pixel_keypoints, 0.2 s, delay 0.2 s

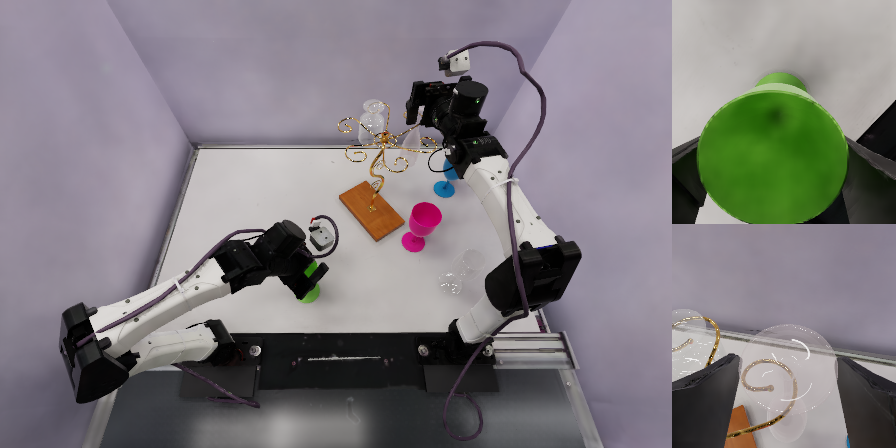R 220 -303 729, -17 -78 60, 99 -14 9, 69. L -85 124 752, 44 11 89, 64 66 -40, 82. Camera 853, 0 -51 -86

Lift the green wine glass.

R599360506566321507594315506 L438575500477590505458554496
